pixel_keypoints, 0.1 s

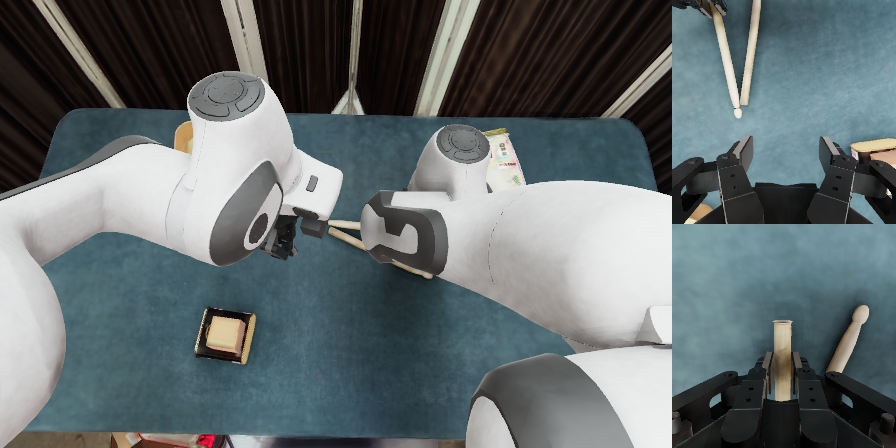R 158 11 840, -2 36 93, -12 93 -36, 16. L -64 10 670, 10 39 92, -31 89 -34, 58. Camera 837, 1 -37 -93

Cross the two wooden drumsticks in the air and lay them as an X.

R600529438585551443584567449 L494443637495518617510467611
